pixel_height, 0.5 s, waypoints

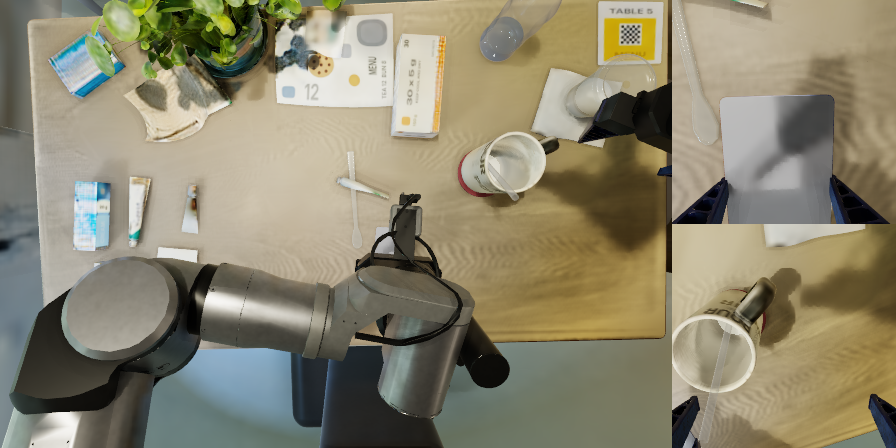R 337 454 64, 0 100 0, 93 0 -38, 103. L 81 632 -87, 2 98 20, 100 0 -7, 60. Camera 699, -2 100 -5, 100 2 0

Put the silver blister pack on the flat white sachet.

R626153244500500500501 L277278069500502500494
